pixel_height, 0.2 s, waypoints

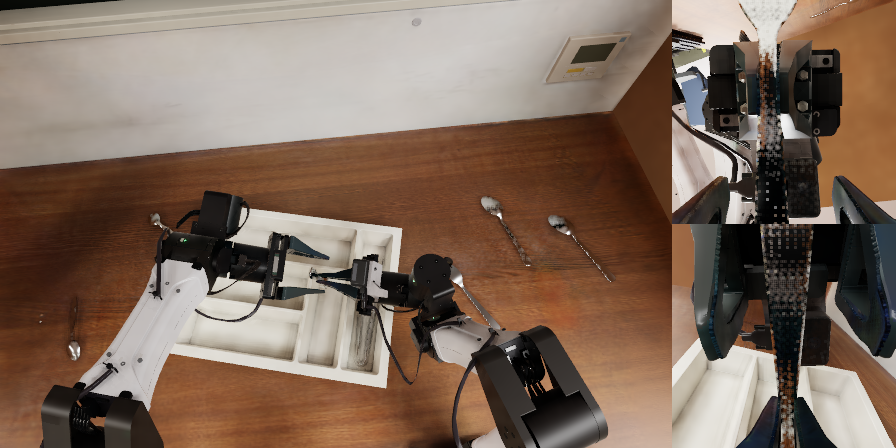R -34 723 257, -99 1 15, 15 -25 96, 8. L -37 674 248, 95 30 -6, 14 -26 95, 52. Camera 917, -2 89 45, 100 2 0

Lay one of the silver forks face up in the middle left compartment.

R324279194500500500492 L321278243497501500460
